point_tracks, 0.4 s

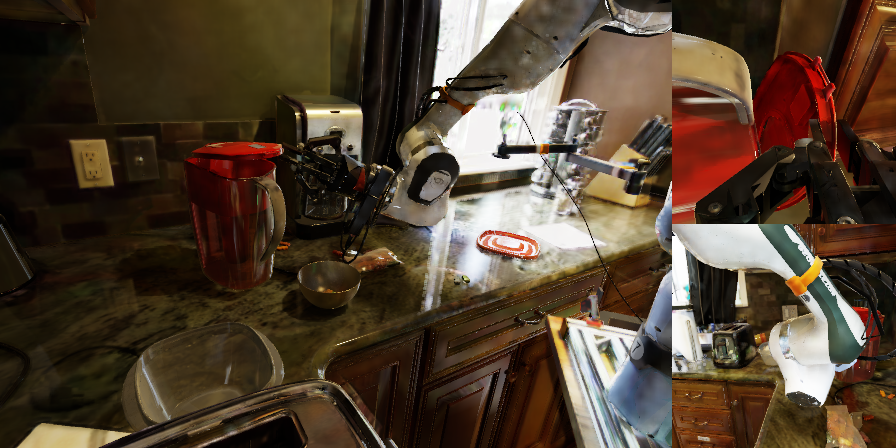R -91 -132 677, -89 -31 -33, 42 -84 -34, 13. Camera 413, 4 -93 -37
0: (344.2, 175.5, 0.717)
1: (283.3, 160.6, 0.683)
2: (290.1, 144.2, 0.672)

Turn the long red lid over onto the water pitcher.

0: (342.3, 188.1, 0.727)
1: (284.2, 168.6, 0.692)
2: (288.5, 159.2, 0.685)
